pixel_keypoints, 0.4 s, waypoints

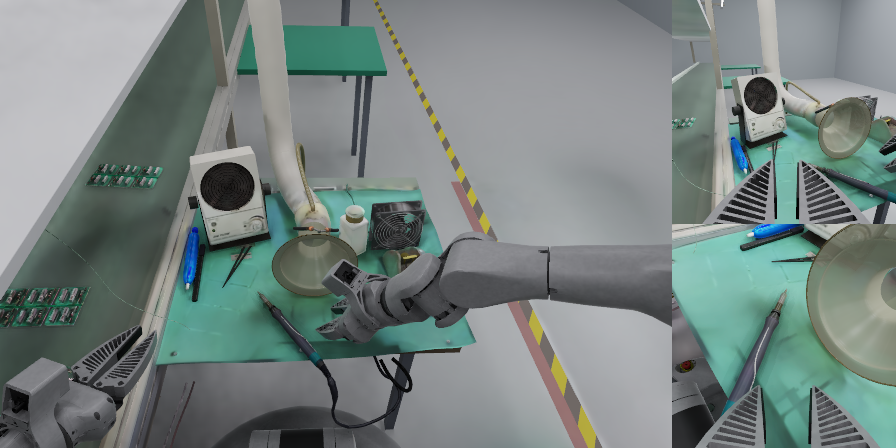R -12 191 884, -43 31 85, 53 -67 51, 44. L -301 177 695, 28 -43 86, 95 23 -20, 20. Camera 816, 3 -73 -68

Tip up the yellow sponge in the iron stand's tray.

R545619508513657510523619505 L249757500320676499296663501
